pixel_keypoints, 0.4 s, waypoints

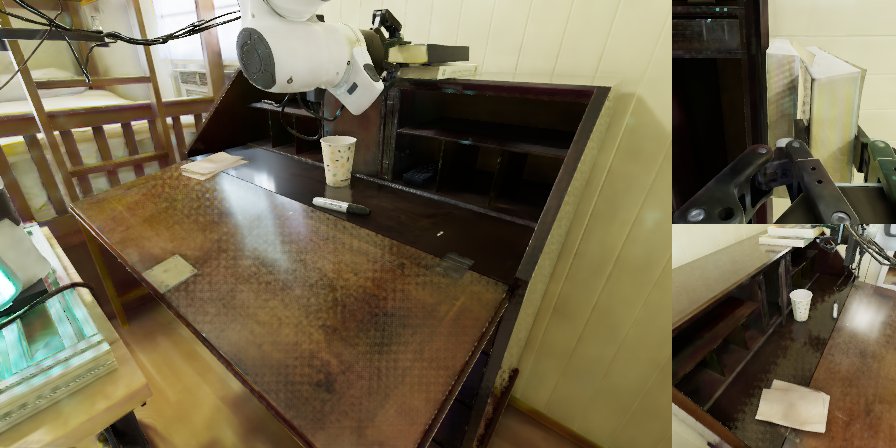R 129 -326 631, 67 -35 66, 0 -88 -47, 30. Camera 299, 0 -88 -47

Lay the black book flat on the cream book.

R529248500565275505568220496
